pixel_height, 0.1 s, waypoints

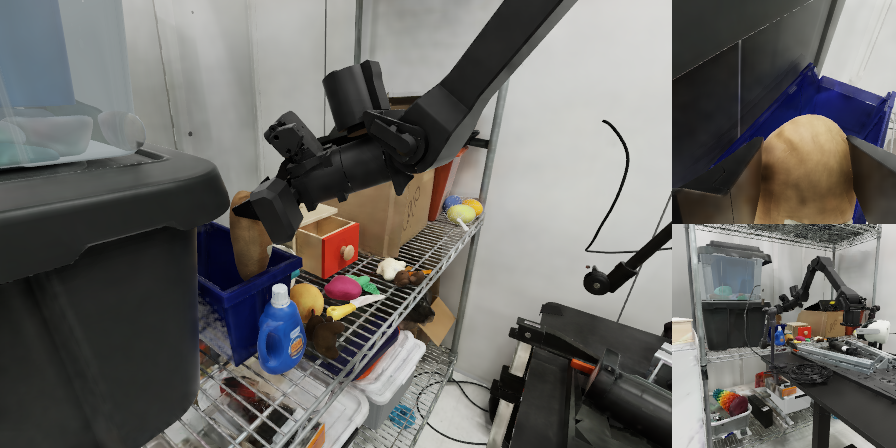R -113 137 411, -91 37 19, 16 -11 98, 36. Camera 357, 1 37 93, 100 -2 0

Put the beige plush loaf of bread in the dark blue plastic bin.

R242220196500500500493
